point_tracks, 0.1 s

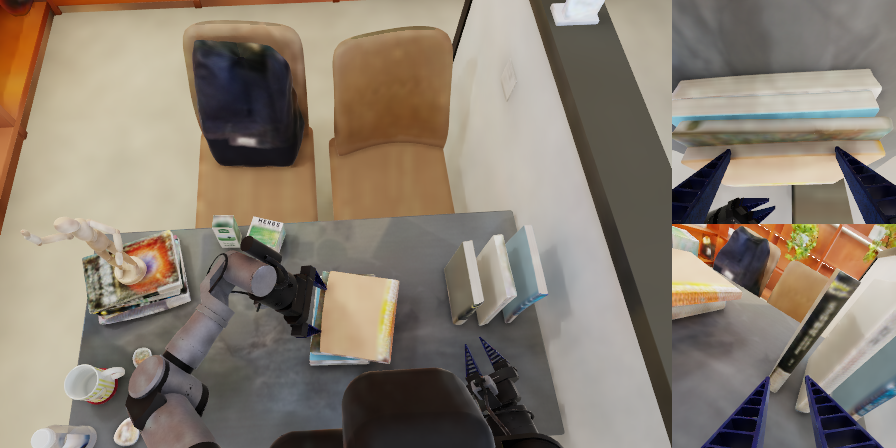R 324 282 1134, -29 -77 56, 81 -51 -29, 36. L -37 211 1195, 49 41 77, 11 -91 41, 103. Camera 1268, 0 -41 -91
0: (499.0, 394.2, 1.066)
1: (463.8, 349.7, 1.142)
2: (485.2, 339.1, 1.126)
10: (293.9, 295.2, 1.103)
11: (324.2, 285.6, 1.220)
12: (317.9, 334.5, 1.170)

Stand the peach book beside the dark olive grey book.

0: (486.9, 394.5, 1.079)
1: (450.6, 350.9, 1.149)
2: (470.2, 339.4, 1.126)
10: (295.1, 295.4, 1.102)
11: (325.6, 285.7, 1.219)
12: (319.1, 334.7, 1.169)
